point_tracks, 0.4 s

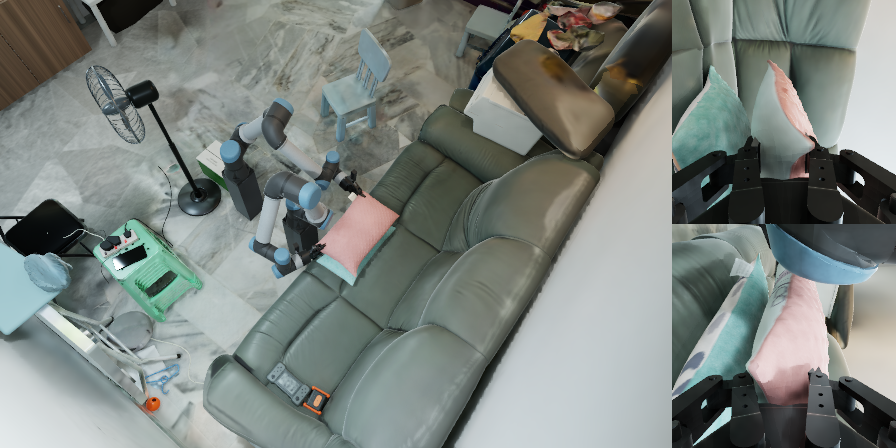R -52 118 2380, 85 -42 30, 7 -47 -88, 30. L 150 -140 2524, 69 66 -30, 6 -47 -88, 30. Camera 2771, 0 -45 -89
0: (305.9, 256.9, 2.344)
1: (325.7, 248.7, 2.402)
2: (326.2, 244.6, 2.358)
10: (348.1, 185.0, 2.560)
11: (363.7, 196.3, 2.502)
12: (362.6, 201.0, 2.546)

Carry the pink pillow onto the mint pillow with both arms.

0: (306.0, 256.6, 2.346)
1: (325.6, 249.6, 2.417)
2: (326.5, 243.1, 2.347)
10: (347.8, 185.4, 2.563)
11: (363.8, 195.3, 2.491)
12: (361.9, 203.1, 2.564)
